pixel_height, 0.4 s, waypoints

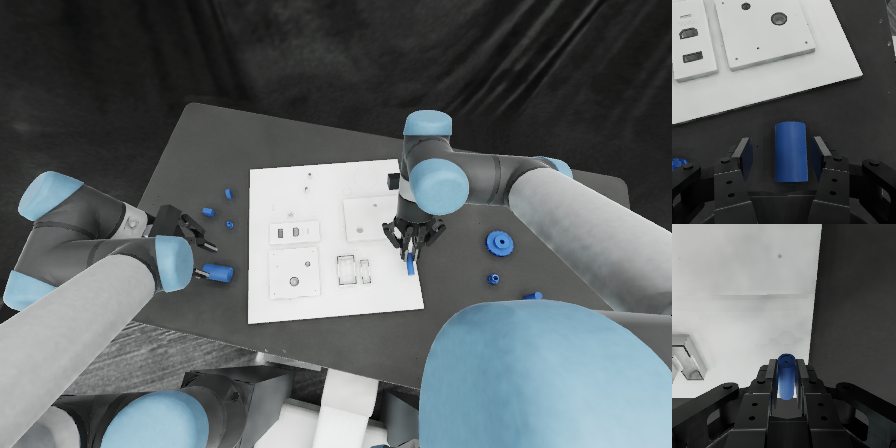R 162 704 217, 3 86 -51, 100 1 7, 13. L -274 680 192, 49 86 -9, -17 -1 -98, 46. Camera 758, 0 93 37, 100 0 0

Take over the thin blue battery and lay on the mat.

R405245099501541500487 L205260079
